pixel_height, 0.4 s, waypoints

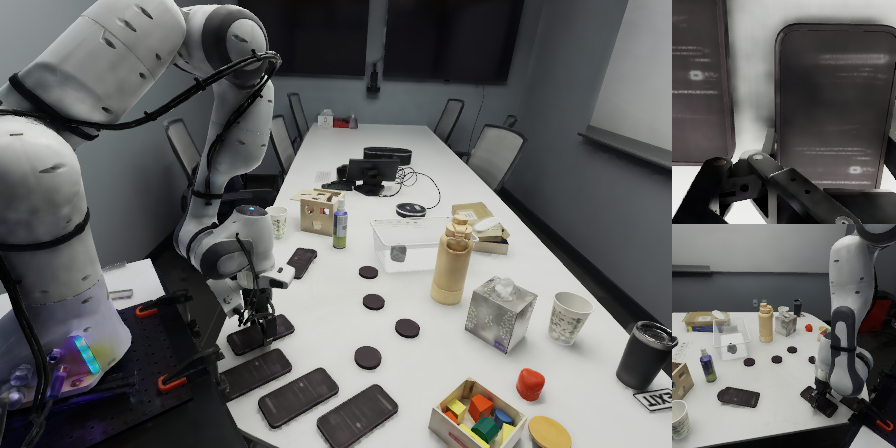R -171 648 704, 0 100 0, -58 0 82, 77. Camera 653, 1 43 90, 100 -3 0

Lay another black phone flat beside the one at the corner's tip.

R261334009500500500511
